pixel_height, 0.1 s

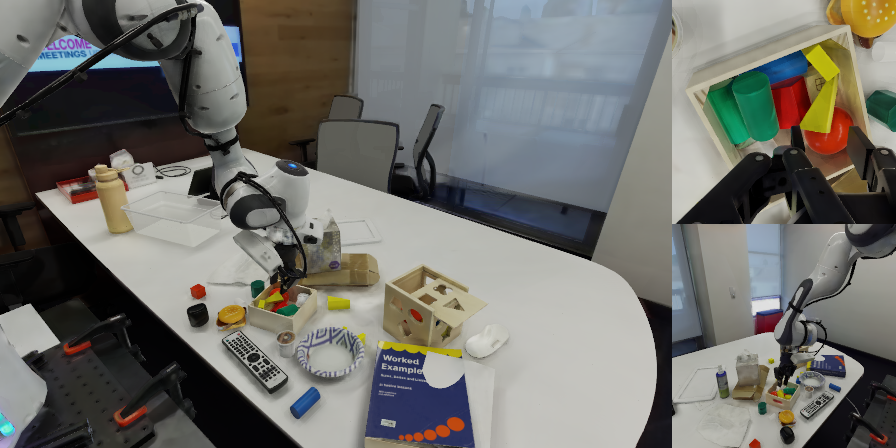R -151 558 803, -18 97 17, -70 -25 67, 37. Camera 659, 0 43 90, 100 1 0

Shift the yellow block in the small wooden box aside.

R279288089501500502499
